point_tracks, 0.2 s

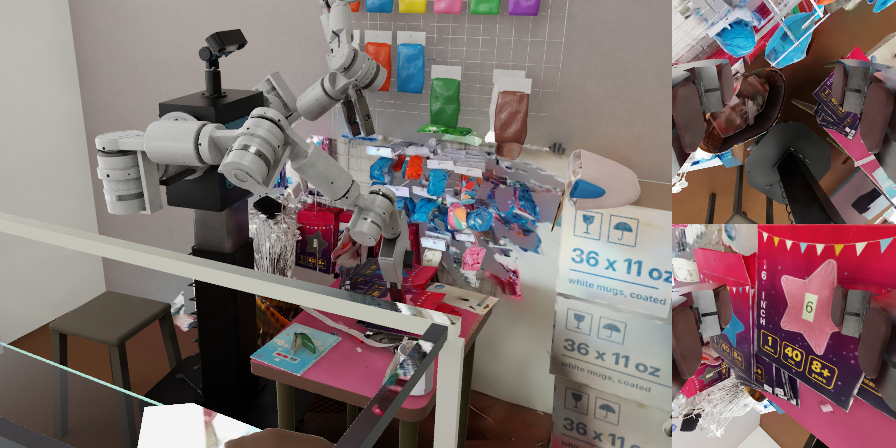R 192 172 1894, 19 53 82, -25 84 -48, 101. L 89 -309 2267, 28 93 23, 33 13 -93, 102. Camera 886, 0 -94 -34
0: (398.8, 264.1, 1.795)
1: (408.0, 266.1, 1.923)
2: (399.2, 303.6, 1.865)
10: (352.3, 98.7, 2.239)
11: (369.0, 133.1, 2.210)
12: (355.7, 133.1, 2.324)

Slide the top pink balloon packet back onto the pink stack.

0: (400.2, 266.0, 1.783)
1: (409.3, 267.9, 1.911)
2: (400.4, 305.8, 1.853)
